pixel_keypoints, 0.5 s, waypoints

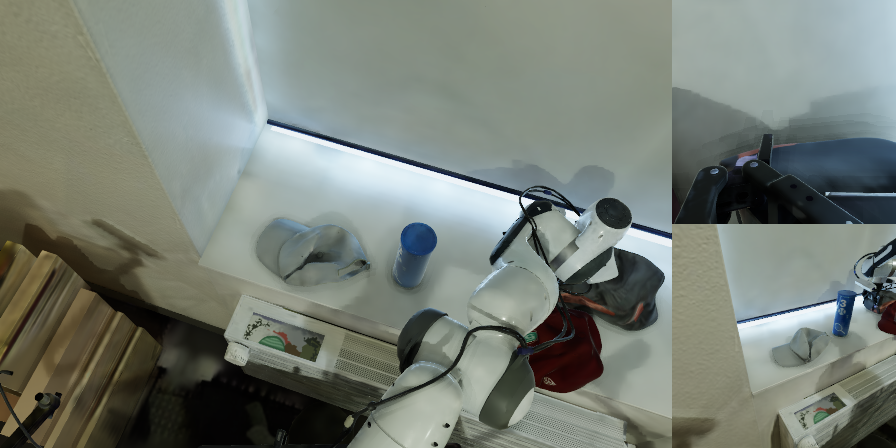R 553 110 1393, 7 37 92, 52 -81 29, 88. Camera 1311, 1 -45 -89

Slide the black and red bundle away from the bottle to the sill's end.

R736525461711578464728526464
